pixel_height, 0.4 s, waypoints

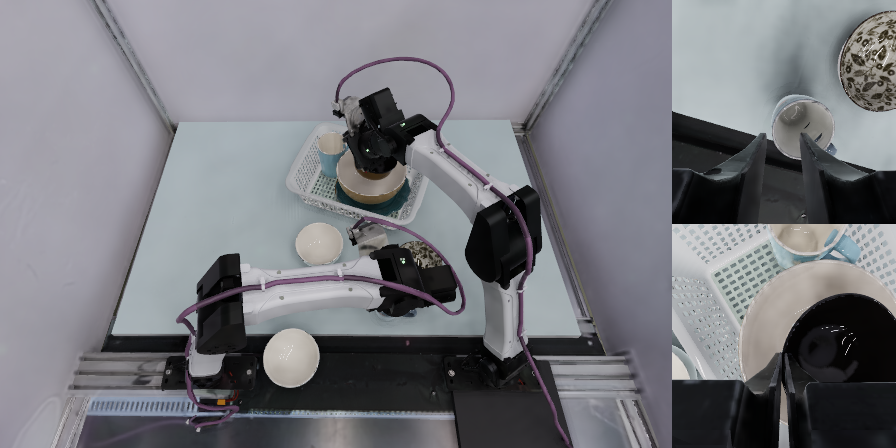R 42 680 575, -41 74 53, 76 -4 65, 3. L 73 710 262, -11 82 56, 94 -11 33, 29. Camera 856, -2 86 51, 100 2 0

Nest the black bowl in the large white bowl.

R359163176500500500497 L376291144500499504501
